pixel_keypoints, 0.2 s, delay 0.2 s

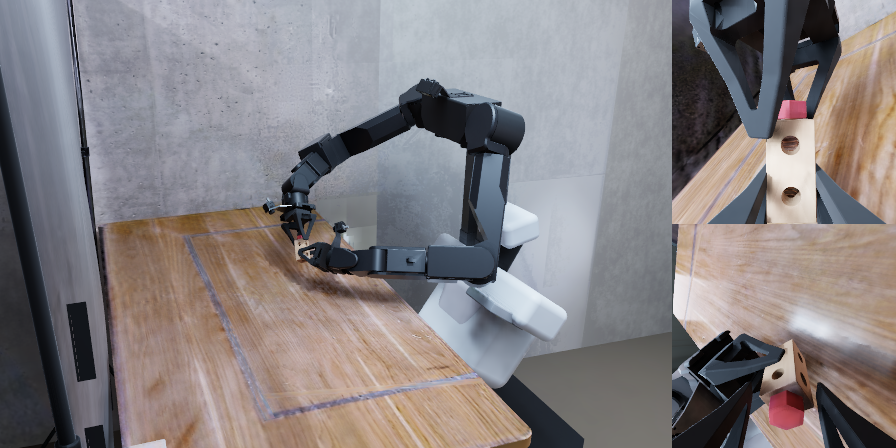R -99 44 1877, 13 91 -40, -52 41 75, 50. L -87 83 1861, -84 -13 53, 47 31 82, 29. Camera 798, 0 -94 -34

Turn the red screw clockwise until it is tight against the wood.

R461469500473518500456533499 L505556498470548491467545504
